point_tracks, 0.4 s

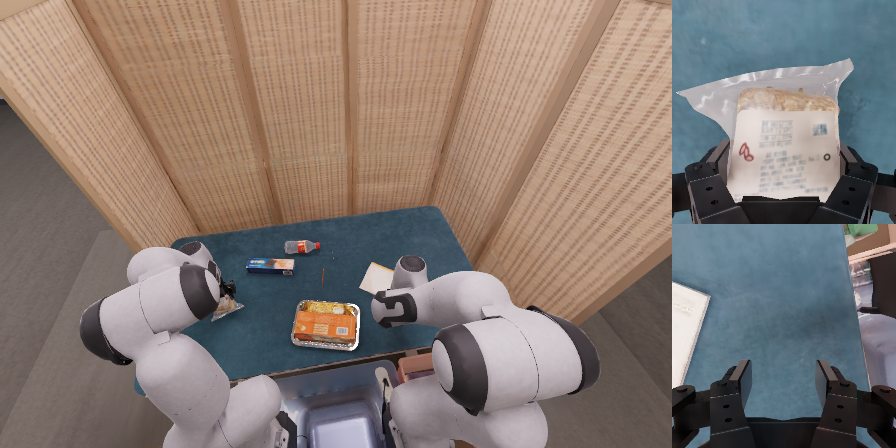R 221 328 1062, 2 67 74, -10 74 -66, 45. L -450 296 1154, 2 67 74, -95 23 -19, 66. Camera 1131, -3 -66 -75
0: (401.8, 298.6, 0.973)
1: (396.7, 306.2, 1.083)
2: (397.3, 323.2, 1.040)
10: (211.8, 283.2, 1.065)
11: (210.6, 302.2, 1.146)
12: (232.9, 296.1, 1.162)

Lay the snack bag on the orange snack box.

0: (401.7, 298.6, 0.973)
1: (396.7, 306.2, 1.083)
2: (397.3, 323.2, 1.040)
10: (216.6, 282.4, 1.048)
11: (215.0, 301.6, 1.129)
12: (237.7, 295.5, 1.145)
